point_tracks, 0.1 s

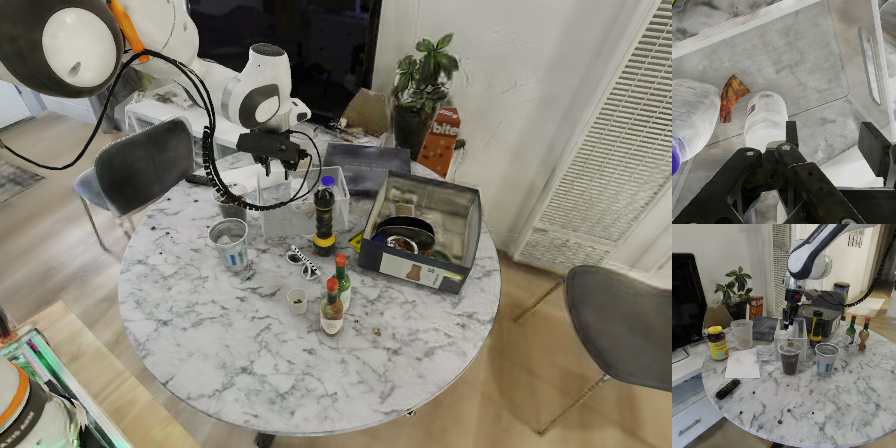R -160 -139 991, -7 62 78, -98 -20 7, 49. Camera 762, 2 -72 -70
0: (275.0, 138.6, 0.897)
1: (289.9, 176.1, 0.988)
2: (265.7, 171.4, 0.993)

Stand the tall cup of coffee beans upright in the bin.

0: (261.2, 141.4, 0.880)
1: (275.3, 180.6, 0.968)
2: (255.5, 172.3, 0.981)
